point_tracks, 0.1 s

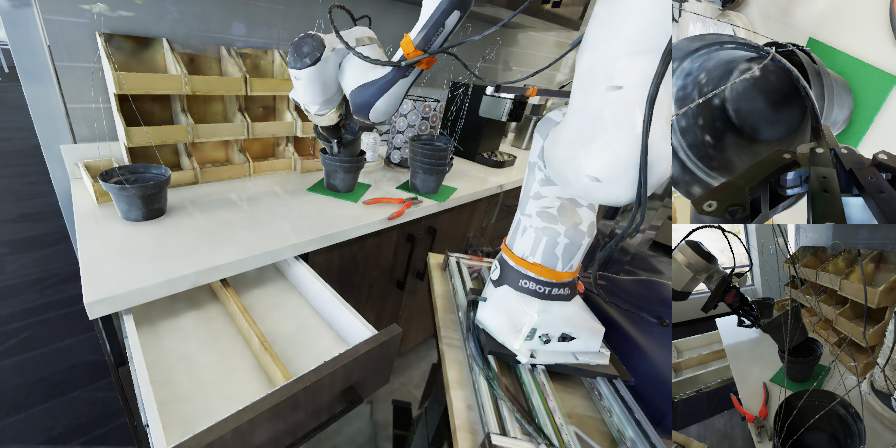R 11 -213 879, 19 24 95, 4 97 -26, 2. Camera 396, 9 -88 -47
0: (331.1, 121.4, 0.764)
1: (339.8, 141.9, 0.881)
2: (340.2, 149.2, 0.876)

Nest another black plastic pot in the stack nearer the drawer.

0: (330.9, 127.0, 0.803)
1: (338.8, 148.6, 0.918)
2: (339.3, 154.8, 0.912)
